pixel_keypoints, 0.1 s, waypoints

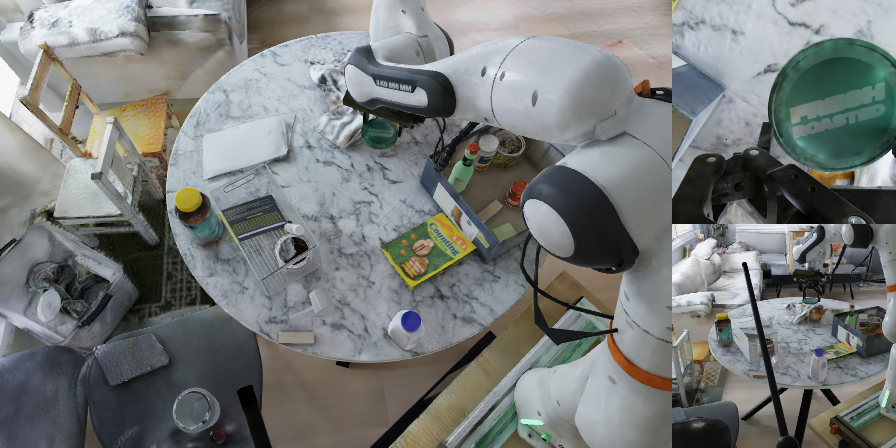R 108 -223 996, 2 46 89, -91 -37 21, 82. Camera 971, 0 -45 -89

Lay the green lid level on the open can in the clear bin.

R524339464535392480507396456
